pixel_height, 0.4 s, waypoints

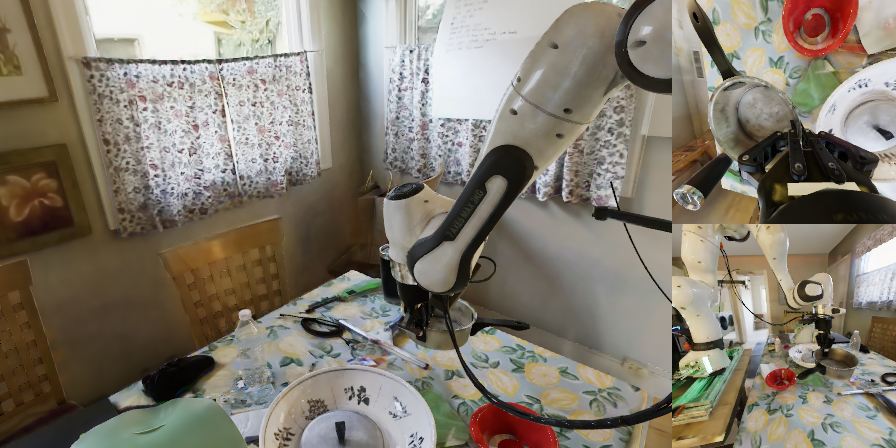R 150 544 734, 13 98 15, -63 20 -75, 8. Camera 707, -2 36 93, 100 6 0

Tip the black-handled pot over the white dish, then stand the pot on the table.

R404341180501502499493
